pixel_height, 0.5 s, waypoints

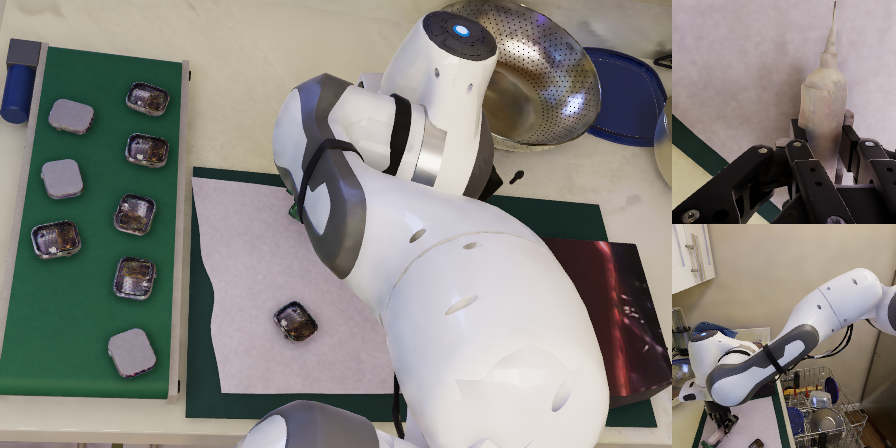R 227 819 511, -1 100 0, -61 -1 -79, 27. Camera 859, 21 82 53, 97 -25 0

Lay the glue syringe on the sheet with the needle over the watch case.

R351251047500591500473
